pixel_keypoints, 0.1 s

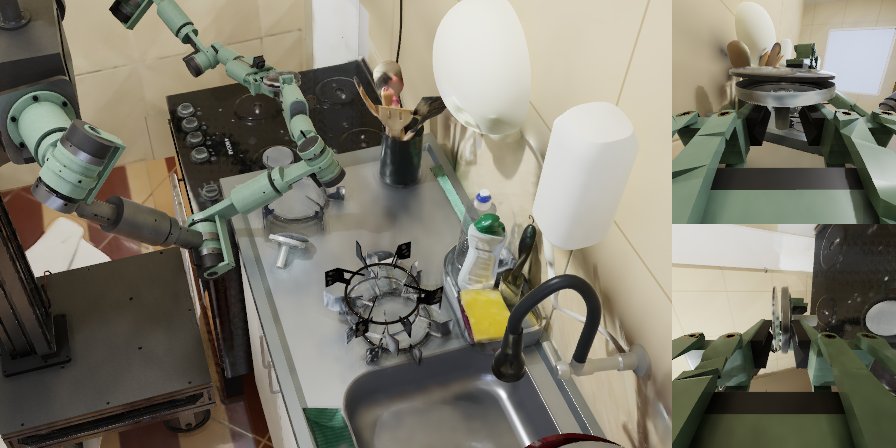R -120 -321 2037, -21 -49 84, 6 86 52, 21. L -137 -329 2100, 54 42 -72, -84 30 -45, 31. Camera 1430, 0 -68 -74

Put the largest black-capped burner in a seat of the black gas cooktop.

R458327500450293502450304497 L423279497443302500450299493
